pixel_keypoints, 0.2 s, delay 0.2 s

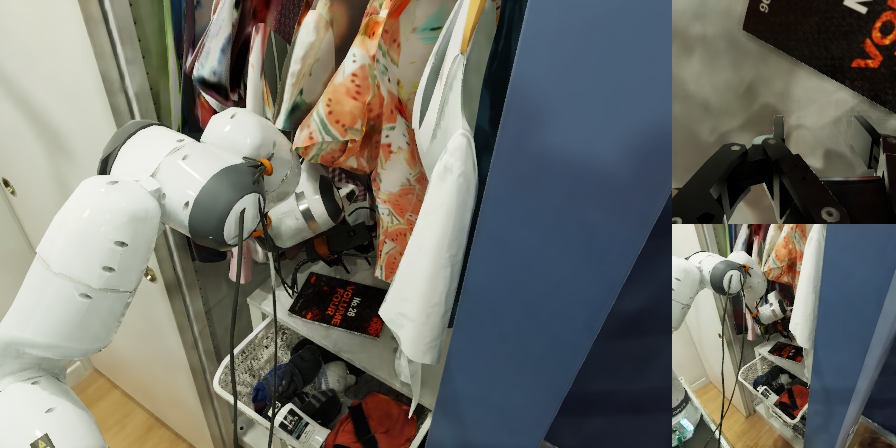R 54 98 1241, 43 67 61, -90 38 21, 52. Camera 900, 0 -77 -64

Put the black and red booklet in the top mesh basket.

R501518507536557506509574506
